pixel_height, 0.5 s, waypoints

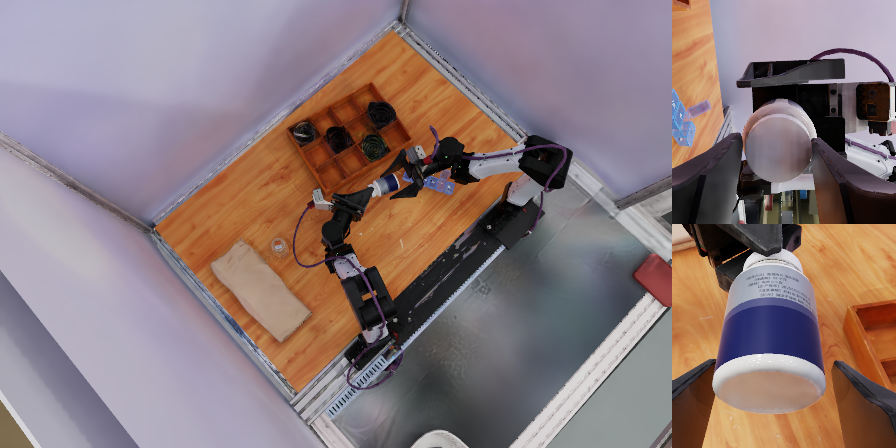R 170 1304 449, -92 3 -38, -38 2 93, 70. L 104 1286 421, 40 1 92, -1 -100 2, 38. Camera 1467, 1 97 24, 100 -1 0

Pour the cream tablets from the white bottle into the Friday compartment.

R387184180500499505499 L367192182500500500488
